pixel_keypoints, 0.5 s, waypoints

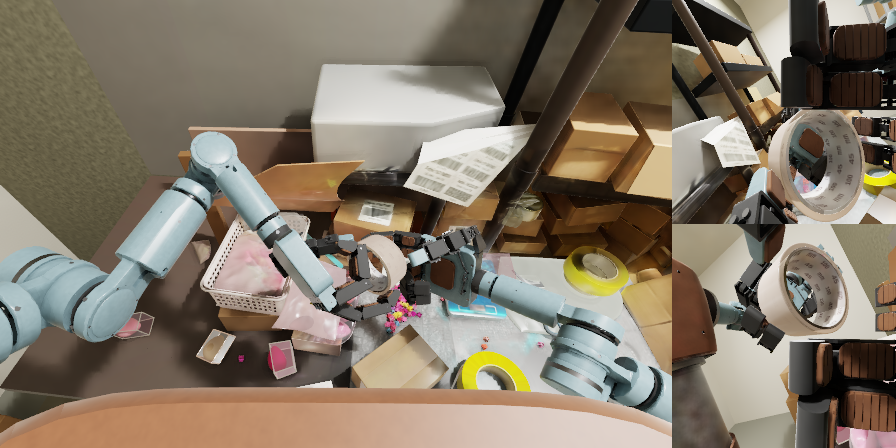R 99 62 537, -79 15 -59, 58 -13 -80, 109, tips -76 -54 120, -108 -177 112, -84 -189 108, -14 -82 62, 5 -92 53. L 45 57 515, 77 -48 42, 63 66 -40, 83, tips -70 67 111, -96 169 113, -70 176 111, -12 82 61, 8 92 53. Base. Camera 757, -1 -66 -75

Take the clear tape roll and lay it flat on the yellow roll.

R612522534546543540604535539t501499500i500500500m500500500l500500500 L467618500538569521517536480t500500500i500500500l500500500 B500500500
